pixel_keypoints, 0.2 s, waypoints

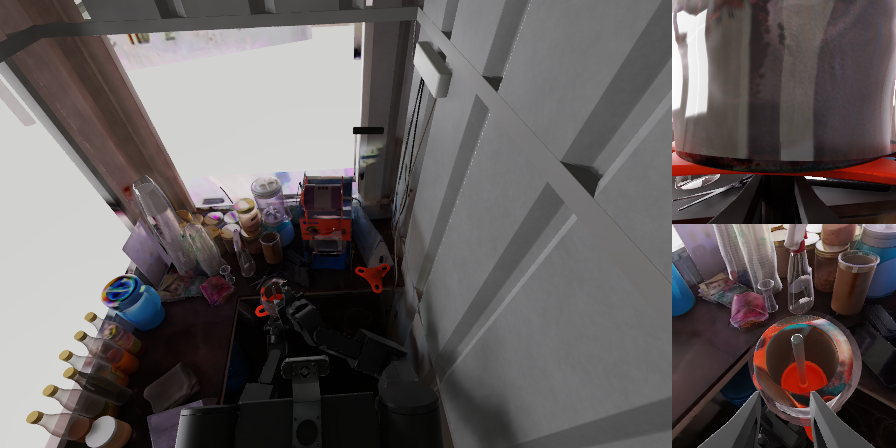R -191 260 1048, -61 -15 77, 75 -41 51, 32. L -236 331 1238, -2 -98 20, 100 -1 8, 18. Camera 1188, -3 -67 -75

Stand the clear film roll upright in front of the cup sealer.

R457627494431620494446603498 L442668500445621500440622501
